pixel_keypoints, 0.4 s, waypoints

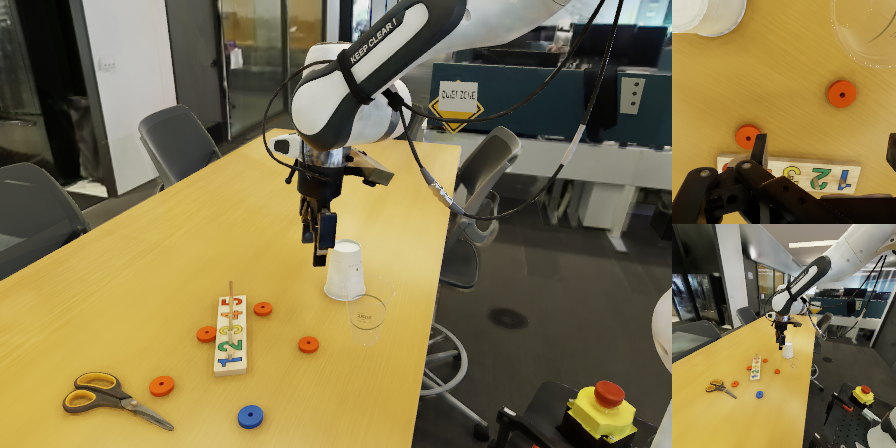R -40 52 811, -10 91 39, 28 40 -87, 85. Camera 555, 3 -90 -43

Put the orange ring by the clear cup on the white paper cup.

R456568485466633483475673513
